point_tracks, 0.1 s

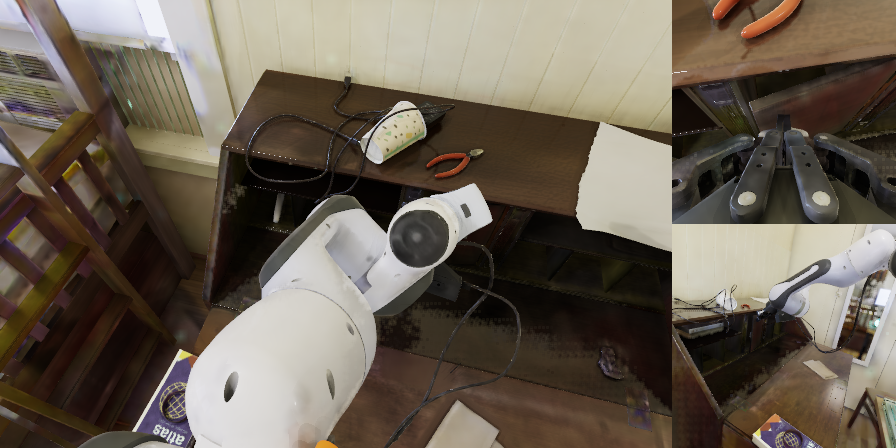R 195 -13 831, 28 -9 95, 91 34 -24, 0. Camera 866, 0 -59 -81
0: (432.4, 222.4, 0.717)
1: (431.8, 215.4, 0.834)
2: (441.8, 218.8, 0.829)

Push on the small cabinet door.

0: (438.1, 215.1, 0.731)
1: (436.2, 206.2, 0.847)
2: (446.2, 209.3, 0.843)
